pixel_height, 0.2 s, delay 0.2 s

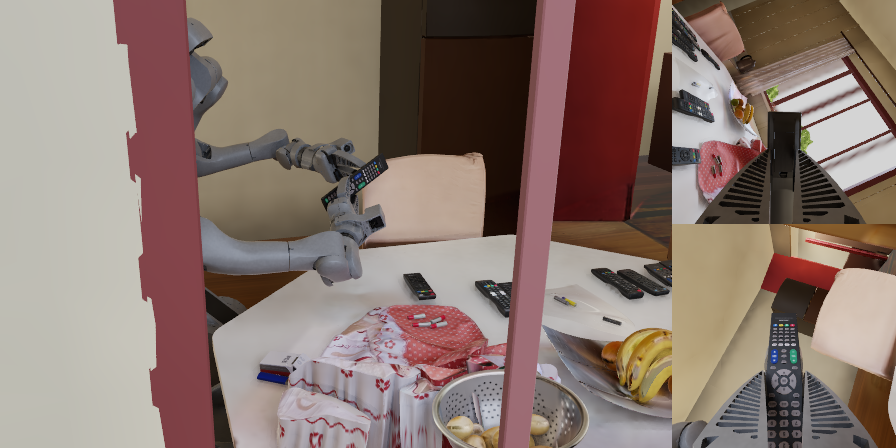R 35 573 1823, 7 -22 97, 36 91 18, 49. L 69 544 1895, 58 -7 -81, -36 -92 -18, 29. Camera 834, 0 34 94, 100 0 0

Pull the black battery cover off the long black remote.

R350189262500500500459 L363170293500500499488
